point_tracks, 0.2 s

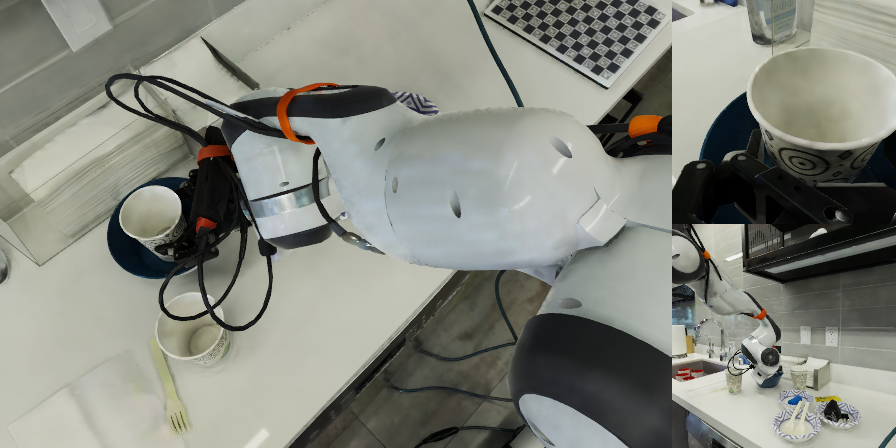R -262 0 776, -90 20 40, 1 -88 47, 84. Camera 759, 0 -46 -89
0: (227.6, 206.8, 0.728)
1: (157.5, 254.8, 0.751)
2: (169.1, 194.7, 0.800)

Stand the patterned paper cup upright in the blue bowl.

0: (226.6, 206.4, 0.730)
1: (156.9, 254.0, 0.753)
2: (168.6, 194.0, 0.802)
